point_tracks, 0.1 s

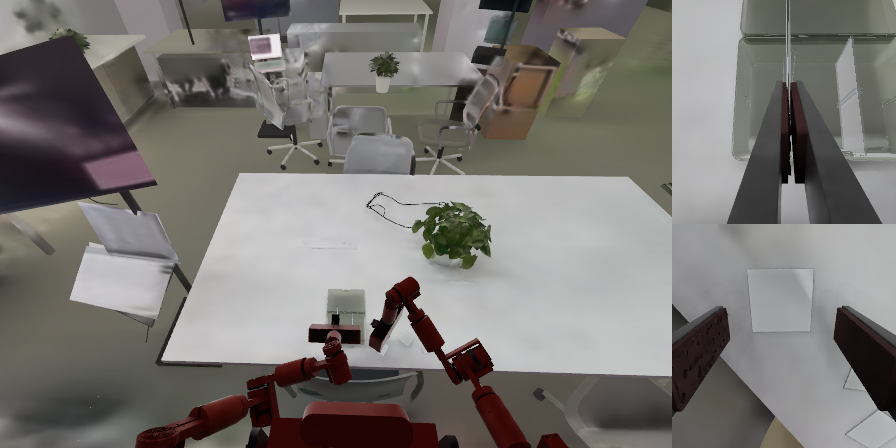R 173 434 1125, 1 71 71, 57 -58 58, 60. L 2 371 1119, 4 13 99, 100 2 -5, 1. Camera 1156, -1 -71 -71
0: (386.5, 326.6, 1.041)
1: (377.7, 350.9, 1.102)
2: (388.2, 333.4, 1.148)
10: (335.1, 332.8, 1.000)
11: (339.5, 325.4, 1.119)
12: (333.7, 325.3, 1.120)

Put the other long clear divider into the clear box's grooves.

0: (385.8, 327.1, 1.039)
1: (377.0, 351.4, 1.101)
2: (387.4, 333.8, 1.147)
10: (335.2, 334.0, 1.003)
11: (339.5, 326.3, 1.122)
12: (334.1, 326.1, 1.123)
